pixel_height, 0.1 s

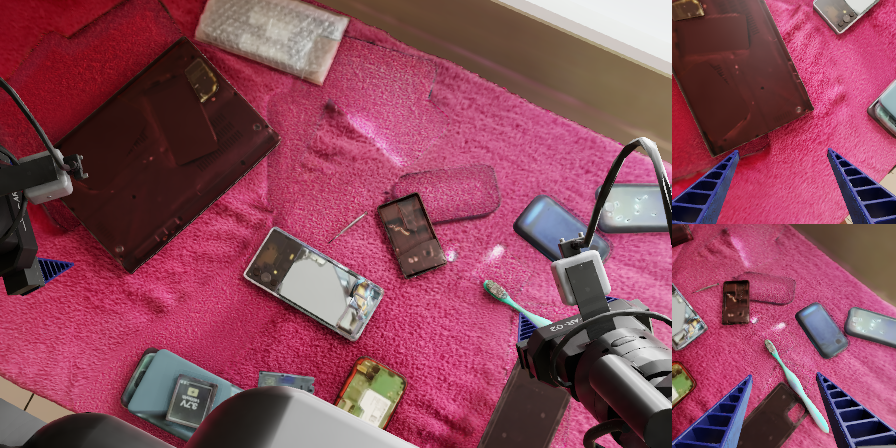R 229 993 144, -19 82 54, 94 0 34, 66. L -306 1010 235, 41 90 14, 33 0 -94, 89. Camera 1121, 0 97 23, 100 0 0

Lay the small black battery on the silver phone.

R558304131500502500501 L055226111500500500501
